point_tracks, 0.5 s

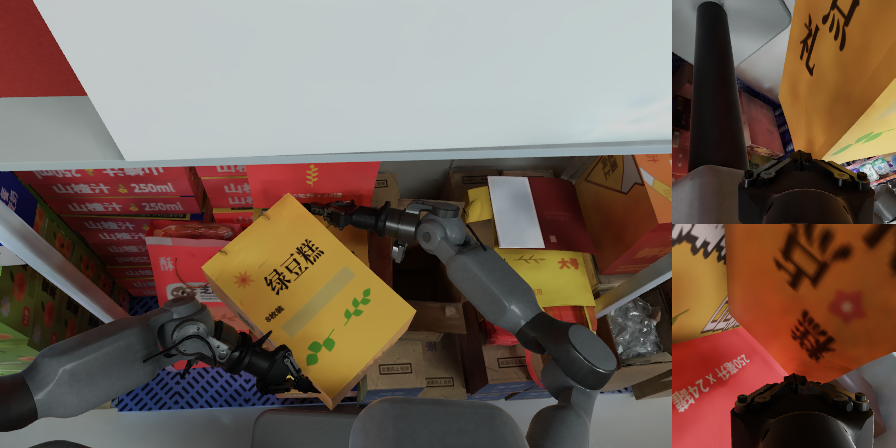R -76 -40 1238, -96 -19 22, -27 31 -91, 0. L -35 312 1073, 74 50 45, 51 -85 11, 0. Camera 1077, 2 -43 -90
0: (354.6, 216.0, 1.212)
1: (302.4, 204.3, 1.247)
2: (299.3, 207.0, 1.229)
10: (266.3, 365.8, 1.019)
11: (320.0, 386.4, 1.074)
12: (314.5, 395.9, 1.072)

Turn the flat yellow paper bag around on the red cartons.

0: (347.9, 214.3, 1.211)
1: (295.3, 203.2, 1.244)
2: (292.3, 205.9, 1.225)
10: (270.1, 367.8, 1.017)
11: (325.4, 385.5, 1.072)
12: (320.4, 395.2, 1.070)
